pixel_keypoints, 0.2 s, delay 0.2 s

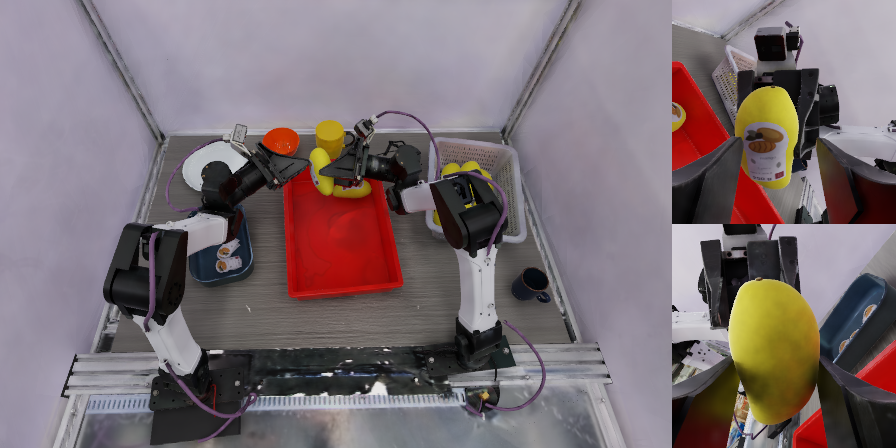R -27 -122 894, -98 -18 -10, -11 6 99, 56. L -82 -139 868, 77 -60 22, 25 -5 -97, 58. Camera 923, 0 -52 -85

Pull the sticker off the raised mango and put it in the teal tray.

R538437500489421523489426479 L429457512474408517467421521
